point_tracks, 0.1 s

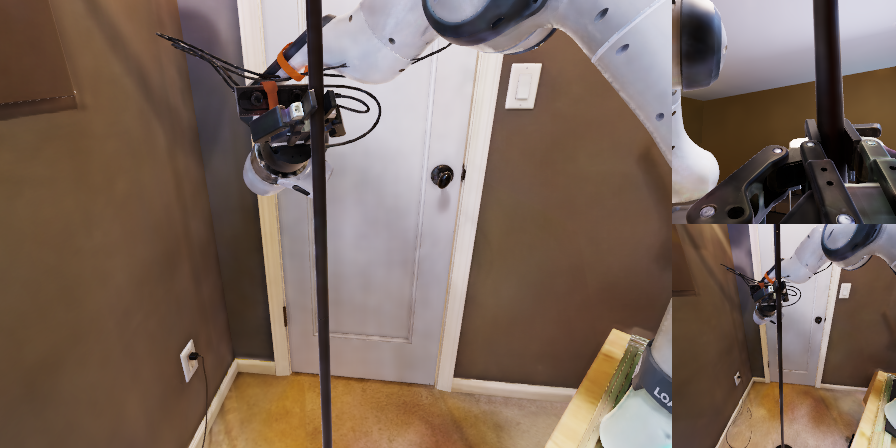R -19 -139 422, 38 -14 -92, -90 18 -40, 21. Camera 1224, -1 -91 -40
0: (291.6, 139.7, 0.532)
1: (335.4, 101.9, 0.430)
2: (302.7, 103.4, 0.414)

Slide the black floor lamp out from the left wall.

0: (292.8, 145.7, 0.501)
1: (328.5, 111.2, 0.393)
2: (310.5, 112.3, 0.386)
